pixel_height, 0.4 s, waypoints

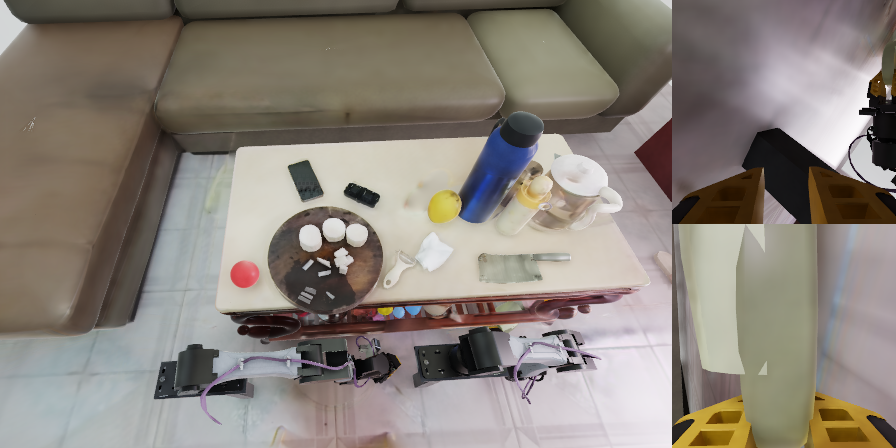R 583 1240 290, 5 50 86, 19 85 -50, 16. L 205 1219 167, 78 61 16, 49 -74 46, 19. Camera 1290, 0 85 53, 100 0 0

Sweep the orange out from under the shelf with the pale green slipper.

R492332041497502493484 L395366072500500500499
